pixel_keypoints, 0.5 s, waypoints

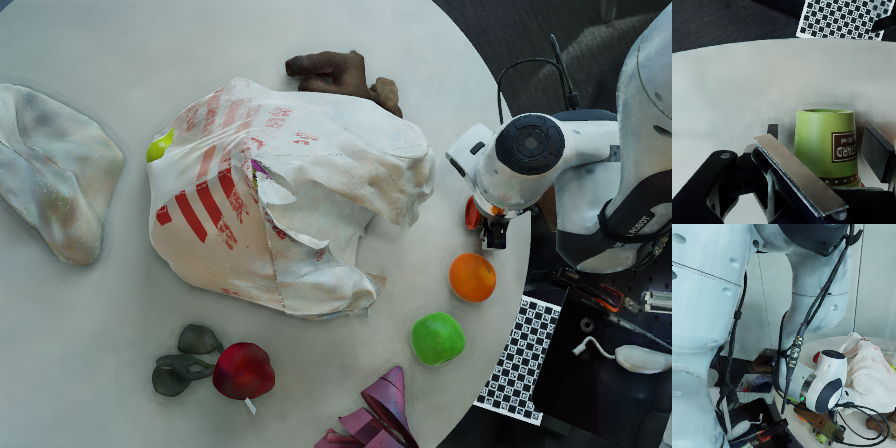R 240 -15 1050, 9 20 98, -7 98 -20, 65. Camera 1045, 0 -18 -98

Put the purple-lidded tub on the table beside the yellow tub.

R678437412665430422663509422
